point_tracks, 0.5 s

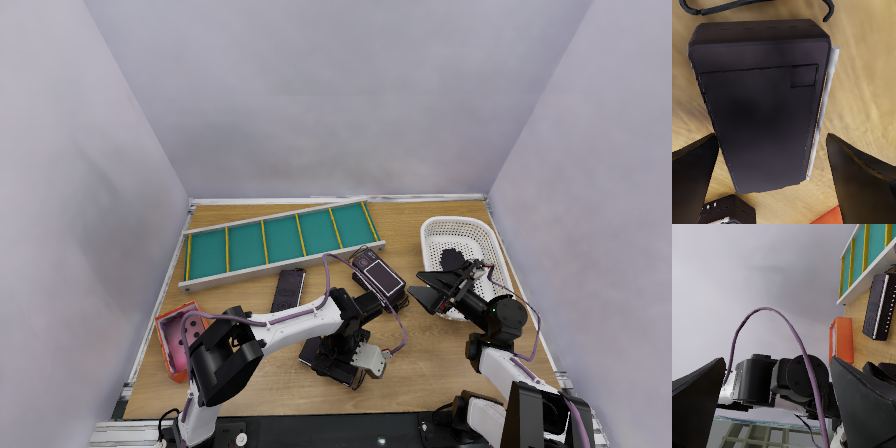R 193 134 724, -73 -59 34, -5 54 84, 85. L -13 348 808, 6 78 62, -41 58 -70, 86. Camera 887, -1 -62 -78
0: (463.9, 317.2, 0.684)
1: (425.5, 272.4, 0.680)
2: (413.2, 289.6, 0.769)
10: (327.4, 331.7, 0.734)
11: (321.8, 376.9, 0.771)
12: (339.2, 340.8, 0.846)

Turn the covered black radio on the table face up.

0: (463.9, 317.2, 0.684)
1: (425.5, 272.4, 0.679)
2: (413.2, 289.7, 0.769)
10: (325.8, 340.1, 0.733)
11: (323.7, 379.7, 0.786)
12: (341.1, 341.6, 0.849)
